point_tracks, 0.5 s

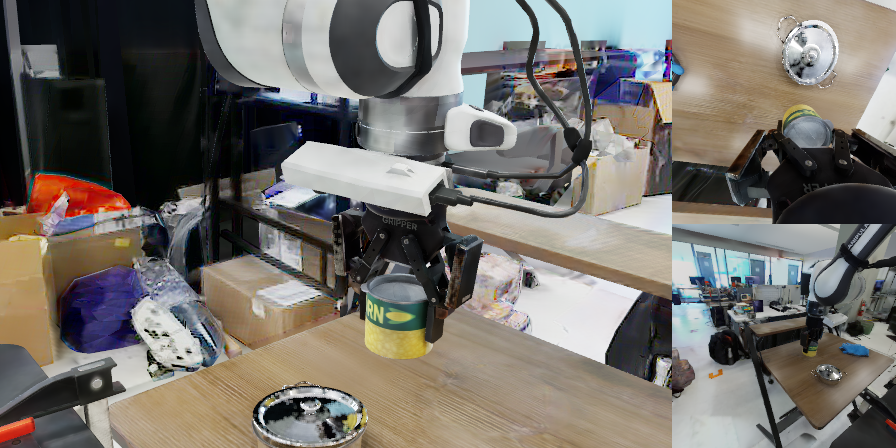R 59 93 685, -2 95 32, -80 -21 56, 64. Camera 378, 0 -95 -30
0: (405.6, 200.1, 0.647)
1: (438.5, 336.1, 0.662)
2: (362.0, 310.9, 0.709)

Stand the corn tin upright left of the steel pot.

0: (241.3, 209.4, 0.673)
1: (267.4, 331.3, 0.703)
2: (224.4, 326.3, 0.714)
